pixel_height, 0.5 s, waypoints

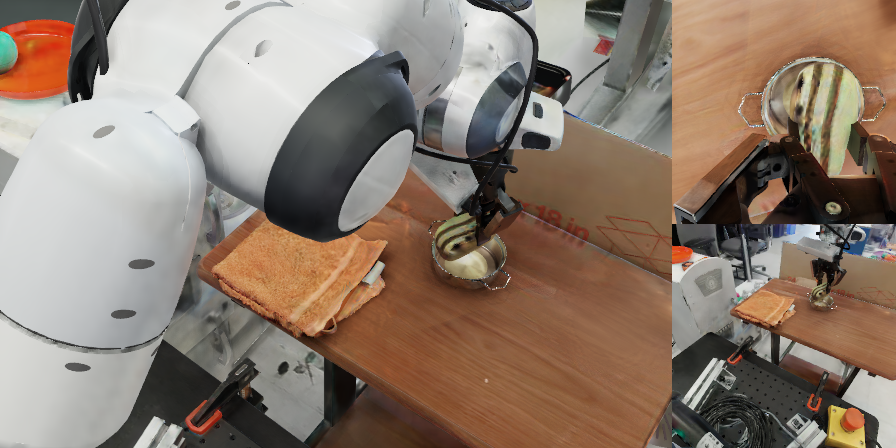R 173 811 756, 2 100 1, -54 0 84, 41. Camera 890, 0 73 68, 100 0 0

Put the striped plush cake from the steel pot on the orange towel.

R456209110499500502460
